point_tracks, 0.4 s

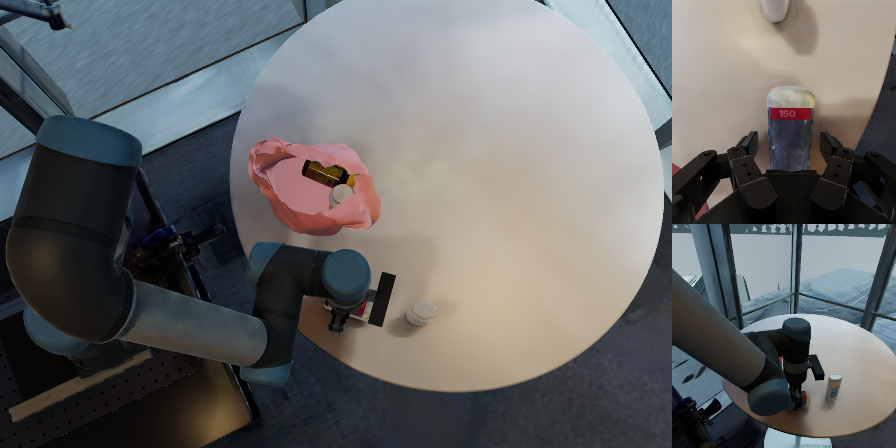R 17 150 1357, 0 26 97, -28 93 -25, 66. Camera 1395, 0 -25 -97
0: (345.6, 291.2, 1.241)
1: (350.7, 280.5, 1.367)
2: (338.5, 322.8, 1.346)

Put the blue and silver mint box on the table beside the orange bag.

0: (346.0, 288.8, 1.210)
1: (351.3, 278.0, 1.337)
2: (338.8, 321.3, 1.316)
